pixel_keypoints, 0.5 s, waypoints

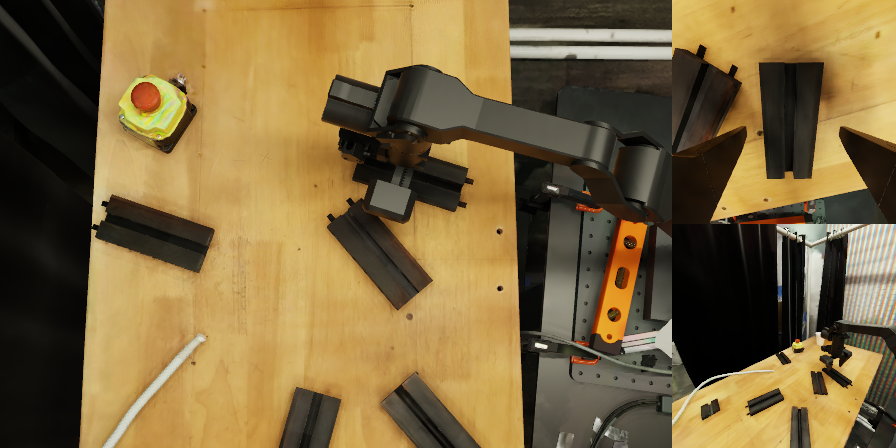R 91 -83 1107, 1 18 98, 31 -94 17, 86. Camera 1124, 0 -18 -98

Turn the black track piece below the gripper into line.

R571385534553473531575368530
